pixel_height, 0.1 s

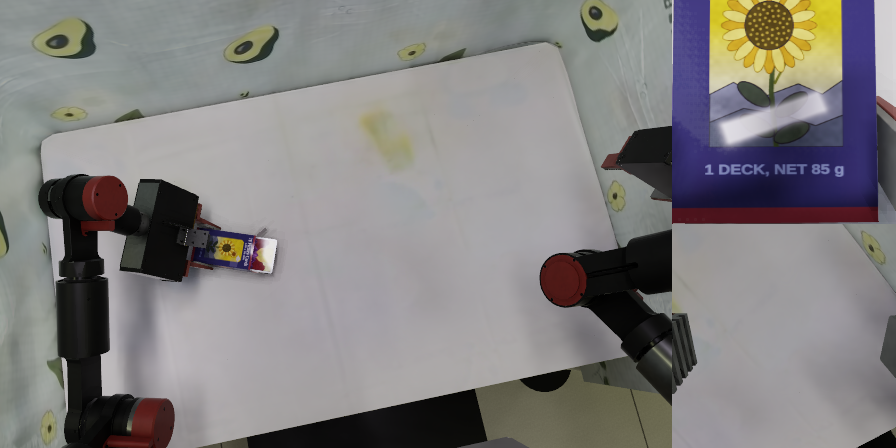R 381 688 203, -7 95 29, 86 20 -46, 70. L -217 947 157, 43 90 -6, -15 1 -99, 60. Camera 976, 0 98 20, 100 0 0

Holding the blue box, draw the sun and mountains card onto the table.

R637177288 L215251029499501500496
